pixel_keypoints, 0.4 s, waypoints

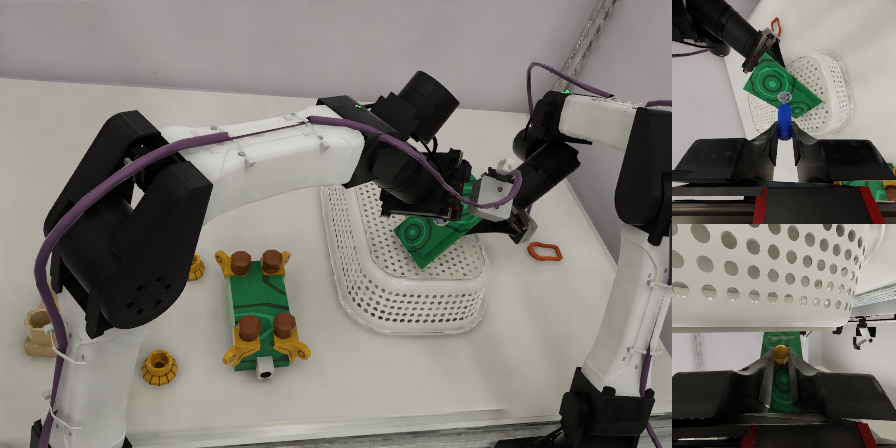R 178 3 895, -76 63 18, 45 70 -56, 22. L 116 -28 801, 55 27 79, -22 96 -17, 21. Camera 731, 19 -68 -71

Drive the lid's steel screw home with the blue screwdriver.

R684425501615495494622509507 L536417487581476490583455486
